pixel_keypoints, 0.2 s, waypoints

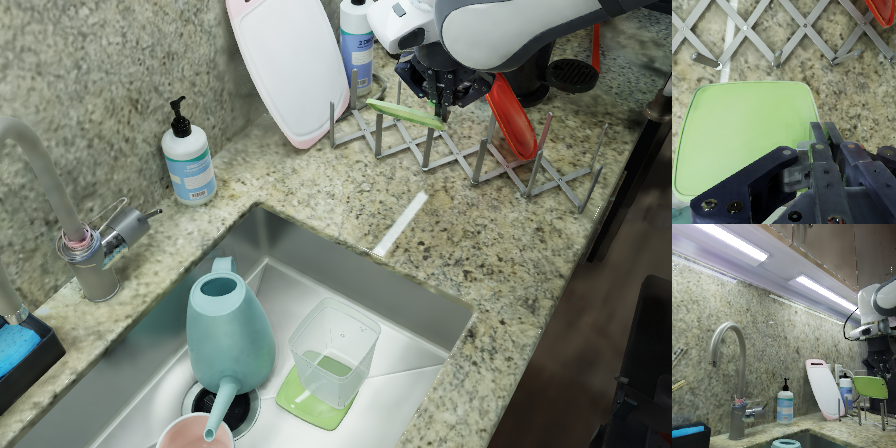R 147 -156 847, 13 50 86, 91 28 -31, 6. Camera 871, 0 -67 -74

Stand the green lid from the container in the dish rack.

R614192526602303510616307512
